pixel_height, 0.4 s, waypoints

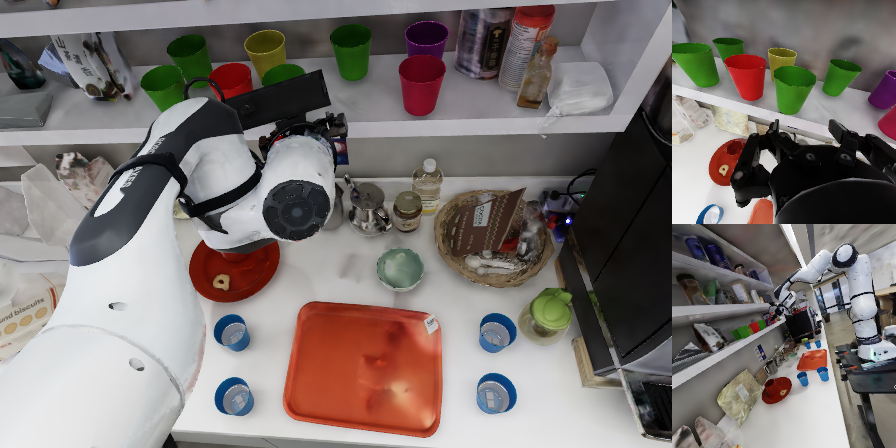R -109 502 562, -9 46 89, 98 -12 16, 86. Camera 1029, -9 82 57, 99 11 0

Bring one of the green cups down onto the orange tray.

R292110556505519514502
